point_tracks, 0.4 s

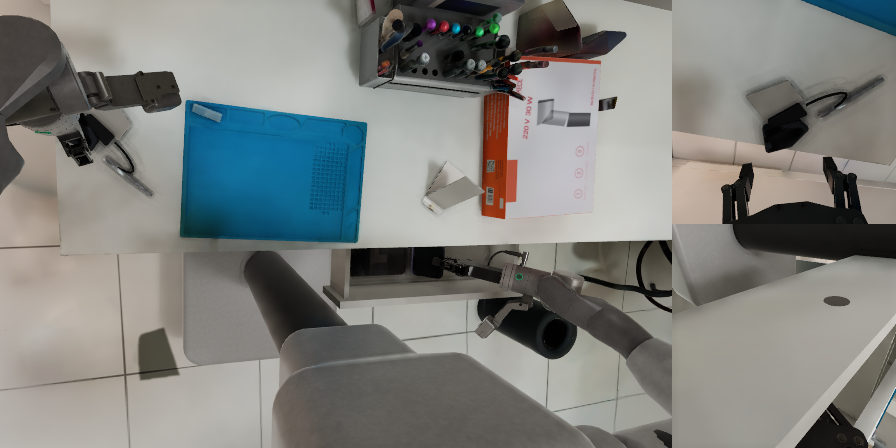R 229 83 965, -88 -21 43, -45 9 -89, 12. L -358 -134 583, -40 -8 91, 27 94 20, 71. Camera 892, 31 12 -94
0: (493.1, 274.6, 0.913)
1: (439.5, 259.6, 0.979)
2: (436.0, 261.9, 0.950)
10: (54.5, 111.1, 0.473)
11: (85.3, 157.7, 0.592)
12: (58.7, 91.4, 0.573)

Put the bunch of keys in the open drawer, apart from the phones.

0: (493.1, 274.6, 0.913)
1: (441.6, 258.2, 0.997)
2: (433.8, 263.4, 0.933)
10: (56.7, 113.6, 0.484)
11: (86.5, 158.8, 0.602)
12: (60.4, 93.4, 0.584)
